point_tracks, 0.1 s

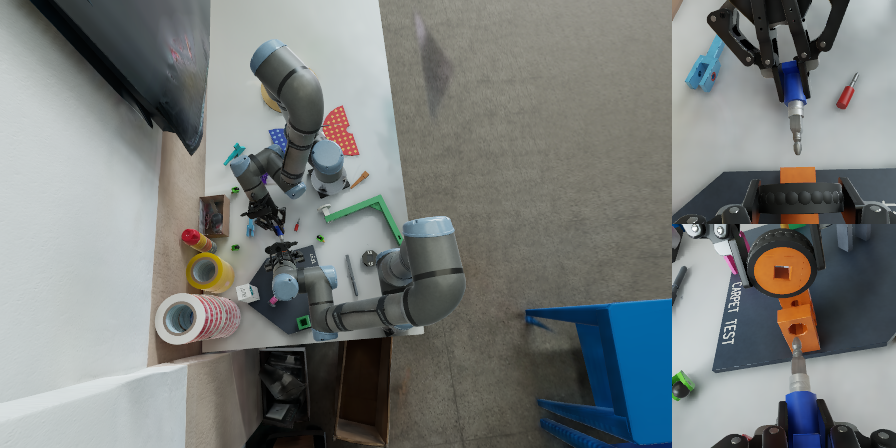R -222 29 1415, 37 78 50, -93 33 18, 23. L -193 116 1344, -14 -23 96, 96 -27 8, 57. Camera 1429, 0 -26 -96
0: (265.2, 206.8, 1.355)
1: (284.4, 229.6, 1.411)
2: (274.7, 233.2, 1.419)
10: (284.7, 266.0, 1.229)
11: (294.4, 252.3, 1.347)
12: (274.6, 257.9, 1.341)

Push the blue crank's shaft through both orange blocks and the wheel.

0: (265.0, 207.7, 1.358)
1: (281.9, 231.3, 1.415)
2: (277.2, 233.0, 1.419)
10: (284.7, 265.9, 1.232)
11: (289.3, 253.7, 1.349)
12: (279.9, 256.3, 1.347)
